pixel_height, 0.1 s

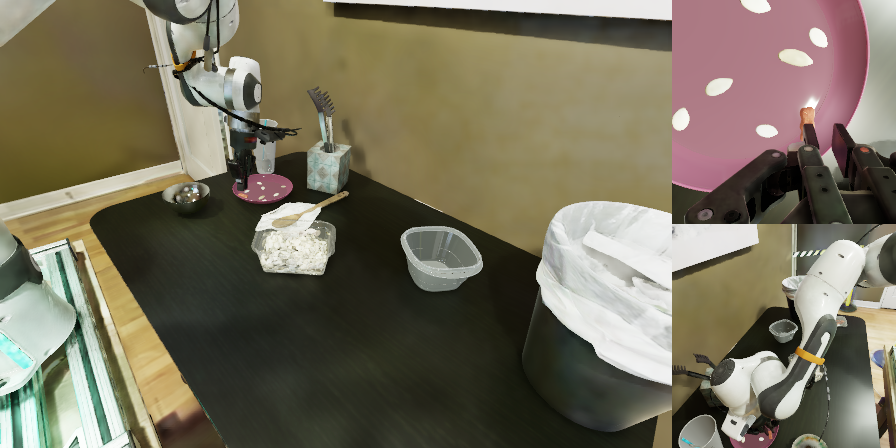R -259 475 887, -9 97 -22, -20 -24 -95, 18. Camera 519, 3 56 83, 100 -5 0

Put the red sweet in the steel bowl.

R245187037500499496501
